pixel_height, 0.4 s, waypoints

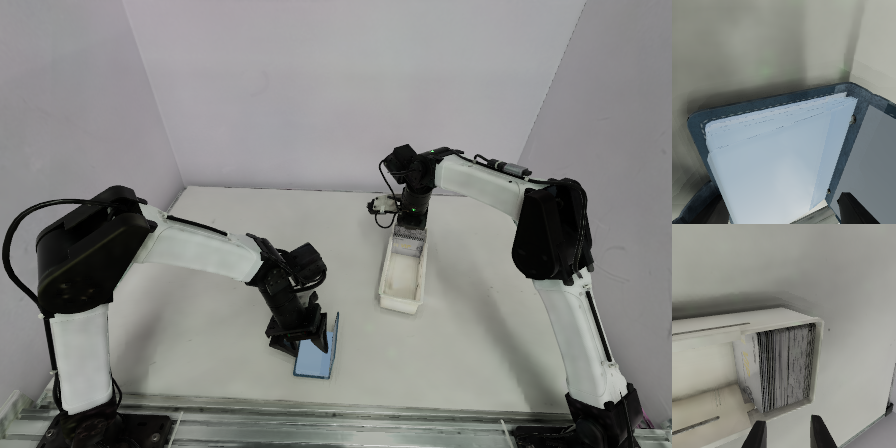R 202 546 654, 11 90 41, 22 -43 88, 23. L -44 636 352, 35 91 -21, 93 -37 -8, 63. Camera 664, 1 65 76, 100 -2 0

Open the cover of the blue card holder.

R410223118500500499501 L317344040506503494521
